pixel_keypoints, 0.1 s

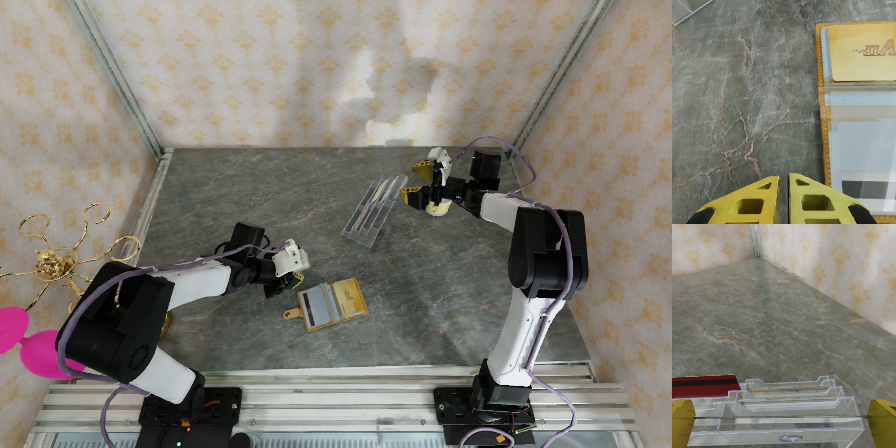R 189 -113 913, -87 -23 43, 46 -69 56, 85. L -89 130 870, 68 20 71, 30 81 -51, 0. Camera 829, 2 -56 -83

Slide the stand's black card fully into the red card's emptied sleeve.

R625439474571445477583407470 L423580512463595510461584511
